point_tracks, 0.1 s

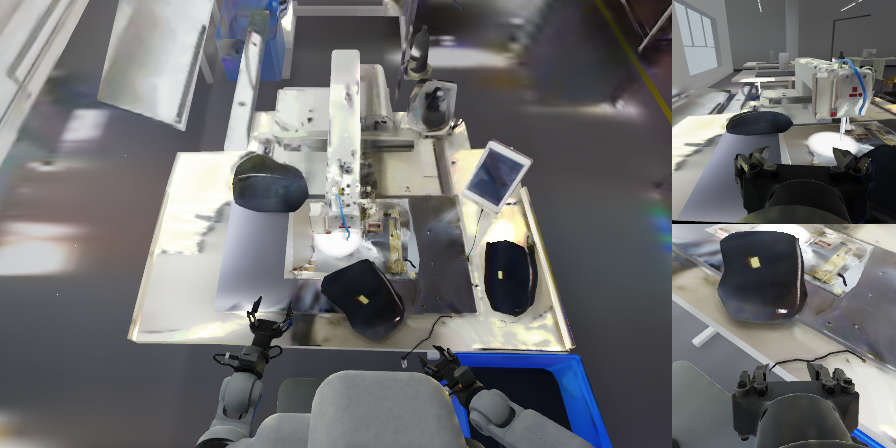R 284 398 1239, -29 -16 94, 82 -55 16, 55. L -176 221 1180, 18 -70 69, 98 15 -10, 89. Camera 1350, -1 -48 -88
0: (449.5, 372.2, 1.126)
1: (418.2, 360.0, 1.233)
2: (437.1, 345.3, 1.246)
10: (264.1, 335.4, 1.097)
11: (294.4, 302.1, 1.174)
12: (258.5, 295.8, 1.185)

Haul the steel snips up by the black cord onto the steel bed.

0: (445.6, 395.4, 1.147)
1: (416.4, 375.4, 1.254)
2: (434.9, 366.0, 1.264)
